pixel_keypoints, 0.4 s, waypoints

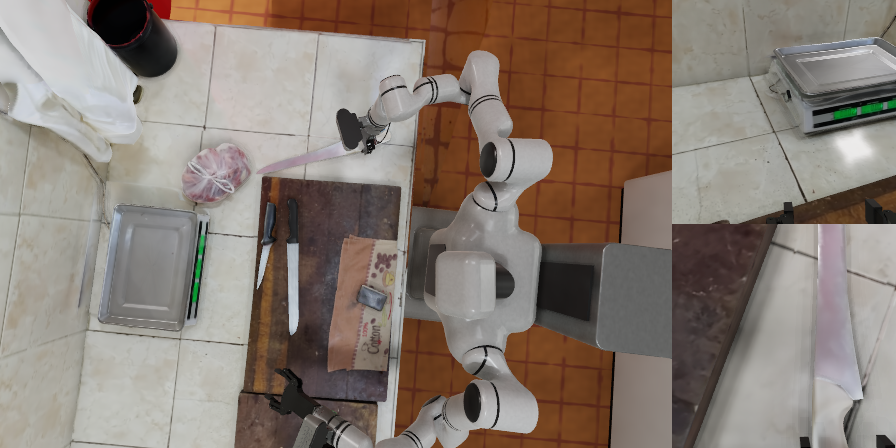R 75 -240 1189, -14 9 99, -29 -96 5, 54. L -150 399 1024, -76 -26 60, 36 -93 5, 62. Camera 1230, 1 -6 -100

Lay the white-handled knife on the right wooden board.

R537354502532394502523354502
